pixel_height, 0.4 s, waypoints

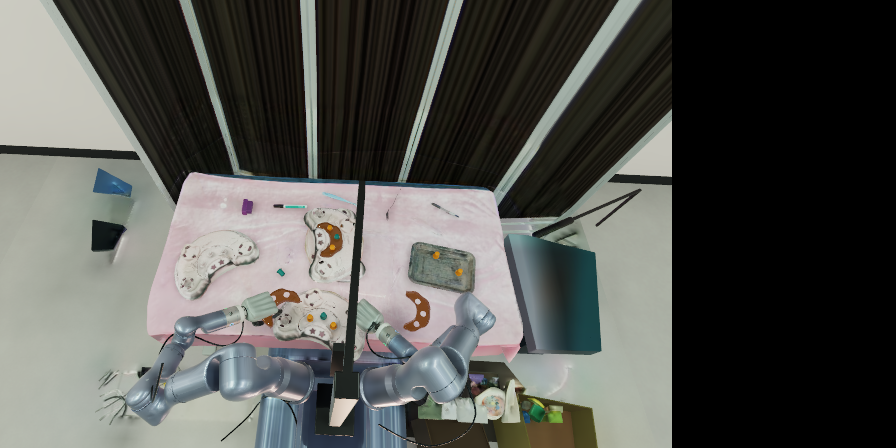R 116 1304 379, -18 98 -5, -77 -11 62, 51, tips -23 87 127, -37 132 140, -40 79 98, -50 82 79, -68 78 74. L -202 1300 382, 8 99 -15, 87 0 49, 32, tips -10 91 117, 6 122 141, 15 78 86, 28 81 72, 46 79 68. Camera 1382, 2 86 51, 100 -3 0

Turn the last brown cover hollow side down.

R389321073536525469506t500500500i500500500 L285318088500558500484t500500500i500500500m500500500r500500500
